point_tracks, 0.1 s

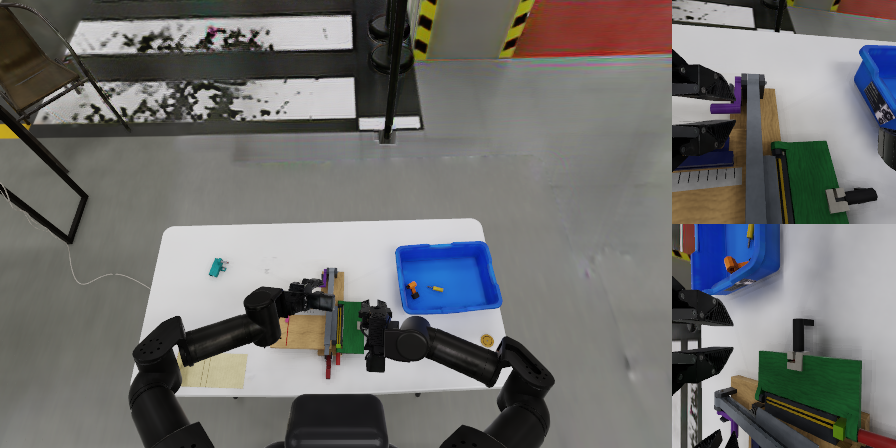R 114 246 1247, 3 -10 99, -100 -1 3, 25. L -56 209 1325, 37 -3 93, -2 100 4, 22. Camera 1339, -2 -49 -87
0: (375.9, 317.3, 1.128)
1: (380.7, 304.7, 1.247)
2: (366.1, 304.4, 1.248)
10: (302.3, 295.4, 1.213)
11: (318.7, 294.9, 1.325)
12: (319.0, 282.0, 1.324)

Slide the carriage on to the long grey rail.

0: (375.8, 317.3, 1.128)
1: (380.6, 304.7, 1.246)
2: (366.1, 304.4, 1.248)
10: (299.4, 296.1, 1.194)
11: (316.3, 295.5, 1.307)
12: (316.5, 282.2, 1.305)
